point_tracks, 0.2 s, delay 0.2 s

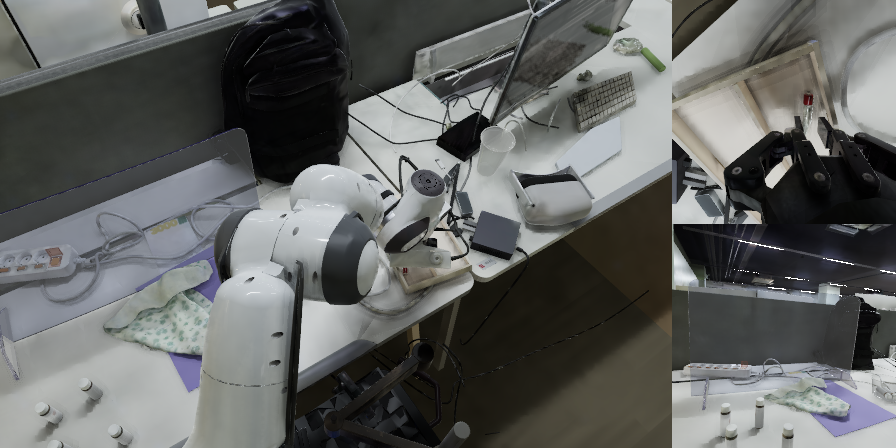R 178 85 1239, 0 49 87, -100 -4 2, 27. Camera 1078, 0 -60 -80
0: (411.9, 235.2, 1.134)
1: (414.5, 257.3, 1.239)
2: (396.3, 256.6, 1.240)

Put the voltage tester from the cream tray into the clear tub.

0: (412.2, 236.7, 1.147)
1: (415.4, 257.1, 1.253)
2: (397.1, 256.3, 1.254)
